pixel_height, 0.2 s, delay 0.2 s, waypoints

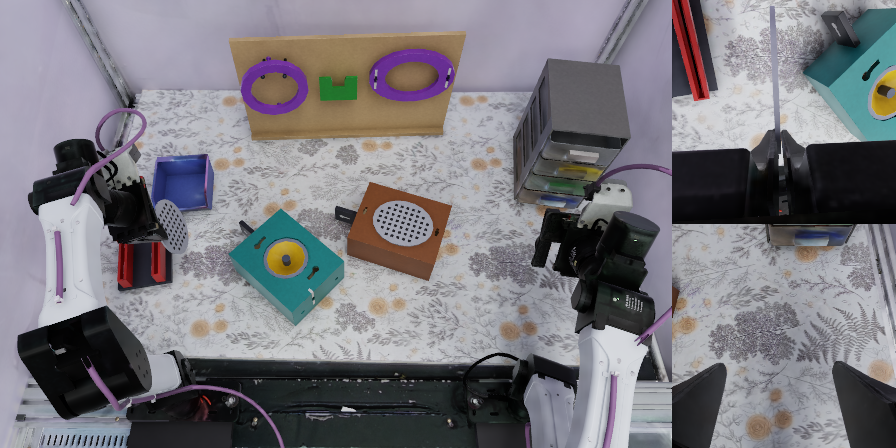R 376 770 398, 12 56 82, 99 1 -14, 79. L -330 789 437, 21 88 43, 95 -29 14, 3. Camera 972, -1 87 50, 100 2 0

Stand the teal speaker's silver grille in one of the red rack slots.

R564244202500500499501 L138234153500495532497
